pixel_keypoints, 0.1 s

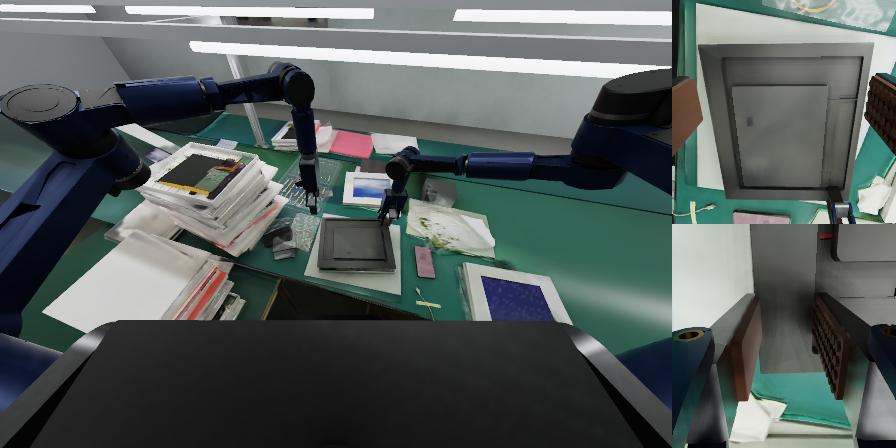R 221 -6 840, -2 62 79, -100 -3 0, 25. L -70 -66 633, 1 63 78, 2 -78 62, 74. Base. Camera 721, -1 -63 -78

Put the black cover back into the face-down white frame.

R556470502551498502547498502 L475427500481455505478489495
